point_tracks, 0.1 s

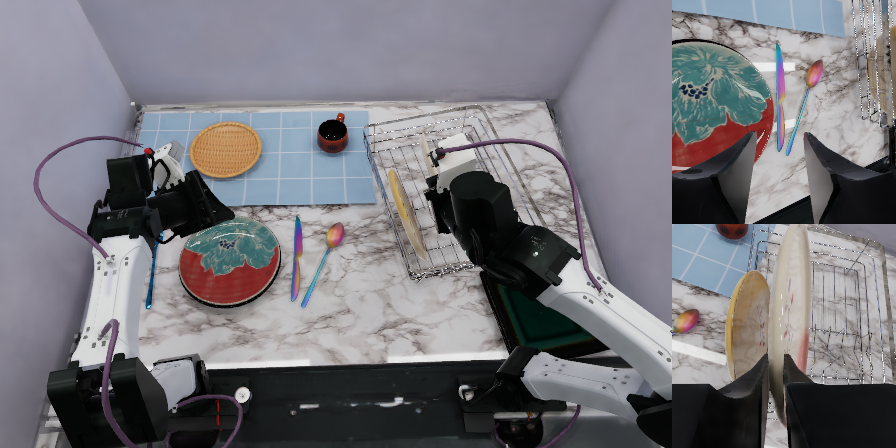R 180 -52 804, -20 -59 79, 93 -36 -3, 9. L -221 -19 877, 42 -25 87, 83 -29 -48, 40. Camera 953, 1 -50 -86
0: (469.4, 235.9, 0.710)
1: (432.1, 196.9, 0.805)
2: (448.2, 190.8, 0.804)
10: (172.6, 230.8, 0.773)
11: (230.2, 209.3, 0.863)
12: (207.8, 218.7, 0.892)

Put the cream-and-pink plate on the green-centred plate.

0: (493.3, 242.9, 0.695)
1: (464.1, 205.2, 0.798)
2: (475.5, 201.2, 0.795)
10: (172.5, 230.7, 0.773)
11: (230.3, 209.2, 0.863)
12: (207.6, 218.7, 0.892)
